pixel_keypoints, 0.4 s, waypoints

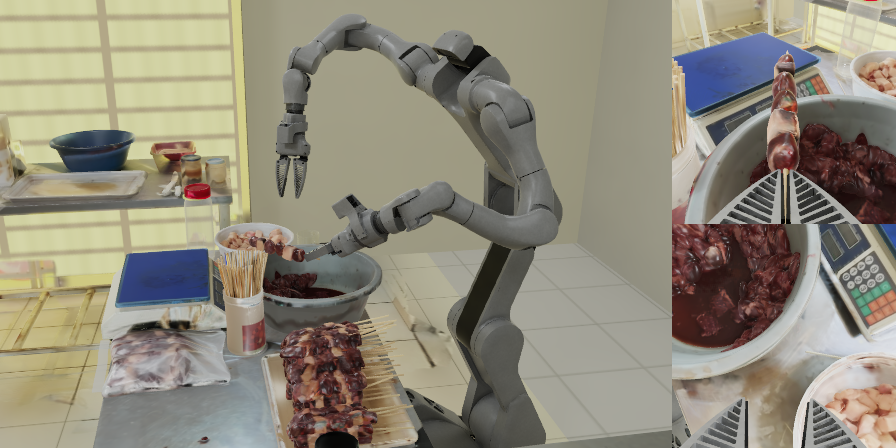R -141 -94 2102, -7 99 9, -96 -9 26, 42. L -67 83 1780, -72 35 60, 52 -29 80, 2. Camera 905, 0 -94 -34

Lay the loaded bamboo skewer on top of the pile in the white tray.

R456395500465455499444453500 L551554423515576427512579430
